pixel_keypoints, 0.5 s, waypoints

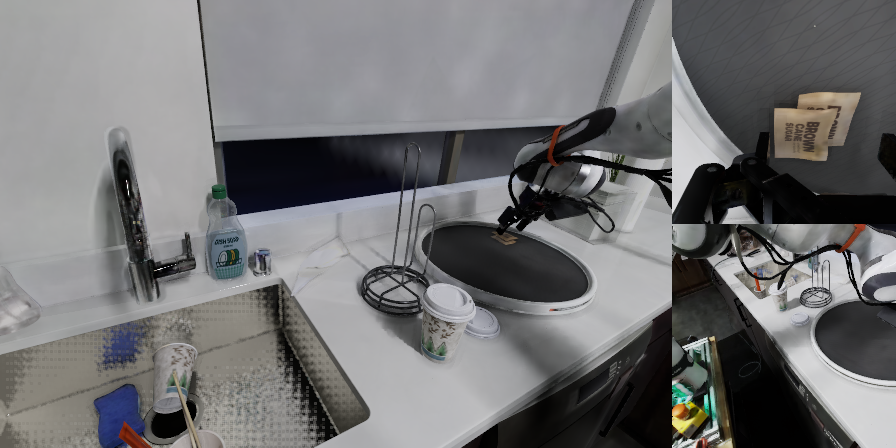R 532 22 1001, -19 70 69, -92 12 -38, 78. Camera 462, 4 -91 -41

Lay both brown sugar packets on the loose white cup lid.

R687478533676515528655522535
